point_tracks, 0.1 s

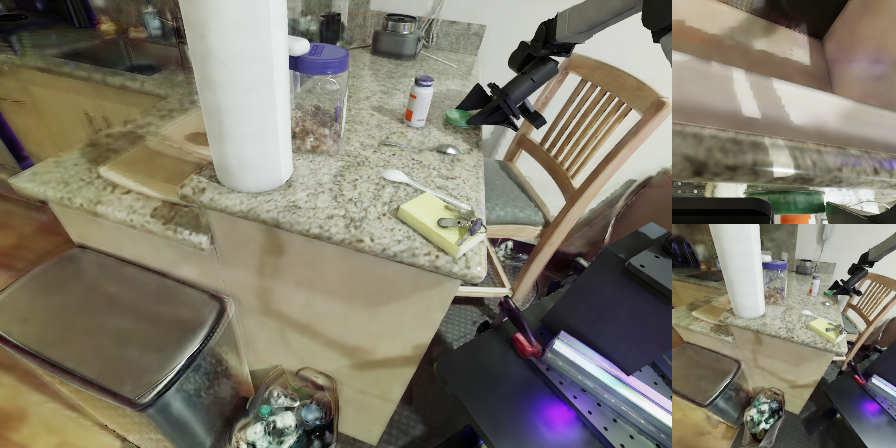R 317 -270 793, -68 57 46, 6 67 -74, 74. Camera 328, 6 -74 -67
0: (510.9, 75.2, 0.738)
1: (458.8, 106.0, 0.828)
2: (472.6, 121.9, 0.758)

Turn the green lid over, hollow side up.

0: (509.2, 74.7, 0.737)
1: (457.1, 105.6, 0.826)
2: (471.3, 121.6, 0.756)
